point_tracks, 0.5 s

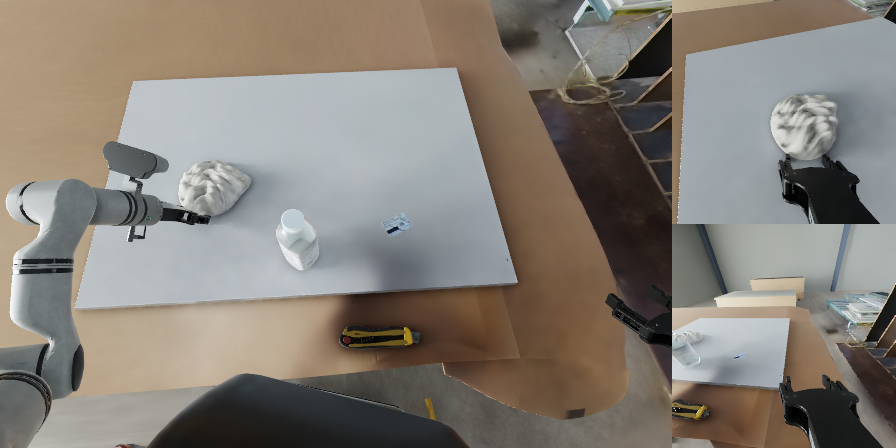R 457 115 518, -16 -50 85, 98 -16 10, 63. L -323 -22 763, 14 2 99, 94 31 -14, 63. Camera 721, 0 -42 -91
0: (727.1, 367.7, 0.416)
1: (612.5, 304.6, 0.514)
2: (661.5, 294.7, 0.522)
10: (155.9, 211.2, 0.645)
11: (208.0, 219.8, 0.757)
12: (175.5, 208.4, 0.769)

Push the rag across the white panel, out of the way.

10: (163.7, 196.0, 0.651)
11: (214.2, 206.6, 0.764)
12: (181.8, 195.5, 0.776)
